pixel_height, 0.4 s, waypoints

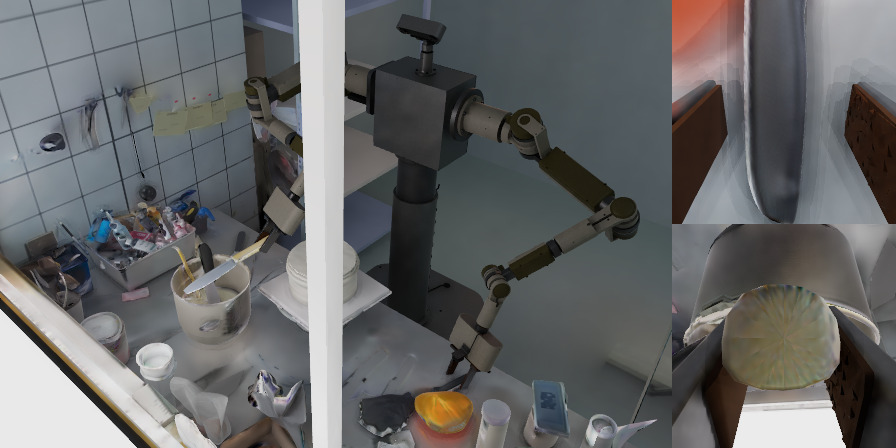R -218 1092 1486, -55 77 -31, 50 0 -87, 29. L 341 1344 1202, -30 94 -17, -50 0 87, 53. Camera 1366, 0 56 83, 100 0 0

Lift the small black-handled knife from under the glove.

R259248267505500491471 L454374022501494498499
